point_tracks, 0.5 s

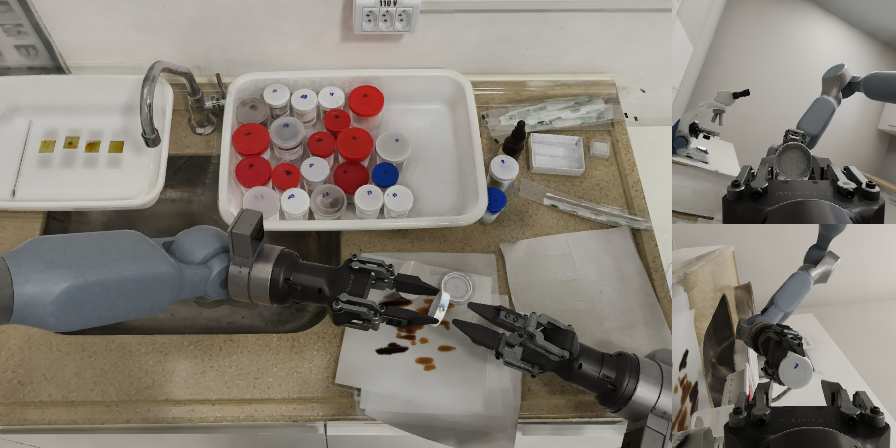R 155 109 716, -92 -39 5, 15 -48 -87, 53. L 112 96 714, 96 16 -24, -28 66 -69, 41. Camera 836, 0 -43 -90
0: (564.4, 358.2, 0.710)
1: (458.2, 327.0, 0.748)
2: (479.3, 305.6, 0.685)
10: (334.1, 287.1, 0.744)
11: (427.6, 325.9, 0.693)
12: (436.7, 286.7, 0.735)

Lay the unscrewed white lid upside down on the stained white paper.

0: (582.9, 339.3, 0.692)
1: (478.1, 310.0, 0.760)
2: (490.3, 274.0, 0.705)
10: (338.0, 283.1, 0.723)
11: (434.3, 324.8, 0.715)
12: (434.9, 291.8, 0.749)
